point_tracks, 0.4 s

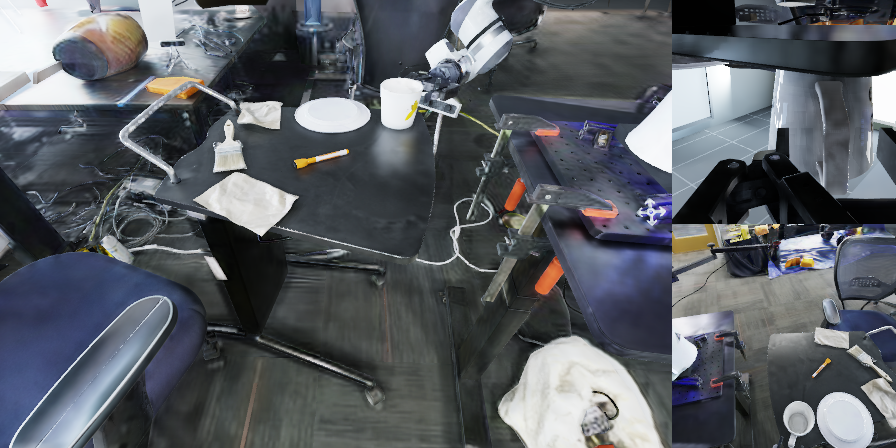R 193 -317 797, -66 52 -53, 75 46 -48, 60. Camera 377, -1 -72 -70
0: (439.1, 80.5, 0.862)
1: (401.0, 90.3, 0.817)
2: (429.3, 99.0, 0.778)

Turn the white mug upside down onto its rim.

0: (439.2, 80.7, 0.861)
1: (401.9, 90.9, 0.815)
2: (428.7, 99.2, 0.778)
